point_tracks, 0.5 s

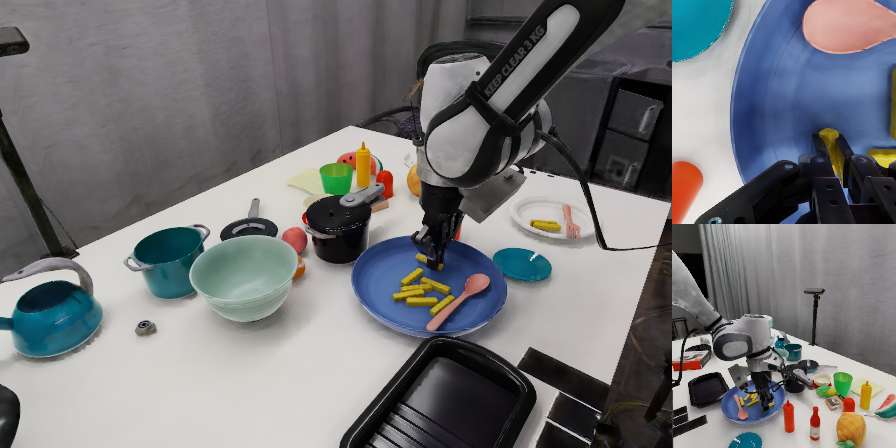R 177 67 769, 4 85 53, -70 40 -60, 11. Camera 492, -4 -85 -53
0: (442.1, 202.4, 0.706)
1: (440.9, 257.6, 0.779)
2: (431.0, 265.6, 0.760)

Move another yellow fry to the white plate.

0: (457.2, 136.5, 0.656)
1: (452.2, 203.3, 0.726)
2: (446.7, 208.2, 0.713)
